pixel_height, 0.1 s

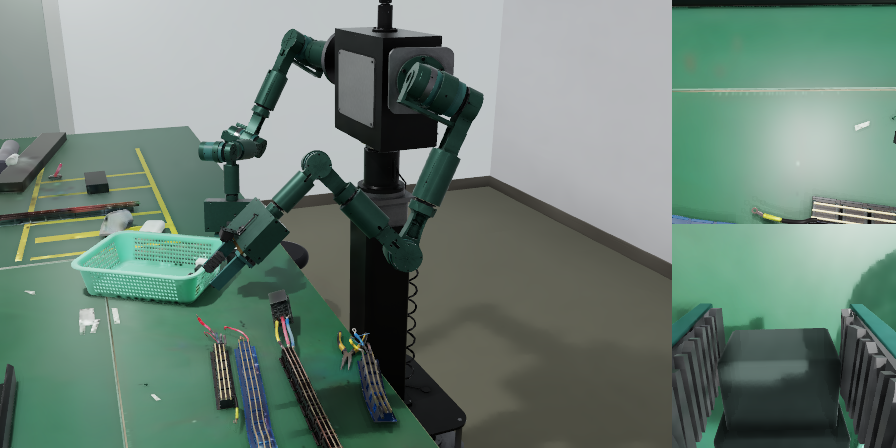R -292 766 1830, -1 99 -10, -100 -1 -1, 38. L -240 564 1261, -69 67 -27, -34 2 94, 80. Base. Camera 907, 0 34 94, 100 0 0

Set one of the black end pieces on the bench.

R249261126504497499487 L215273343 B500500500
